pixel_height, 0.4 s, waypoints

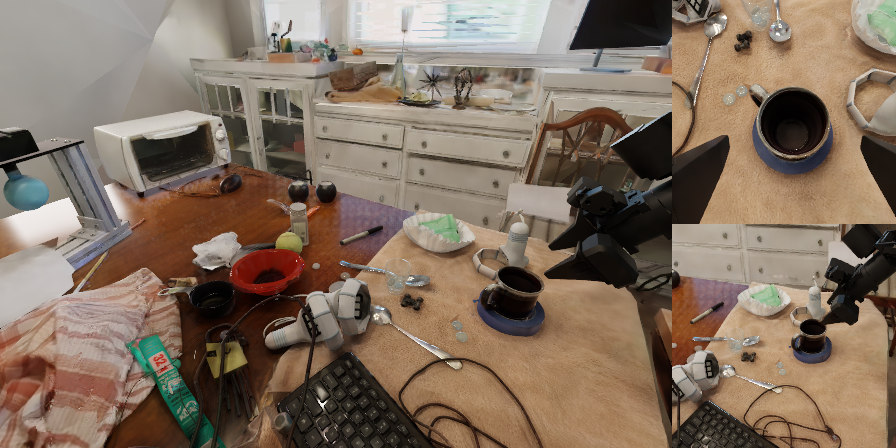R 347 306 394, -51 80 32, 56 3 83, 85. Camera 453, 0 52 85, 100 1 0

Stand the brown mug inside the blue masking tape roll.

R566254160500500500501
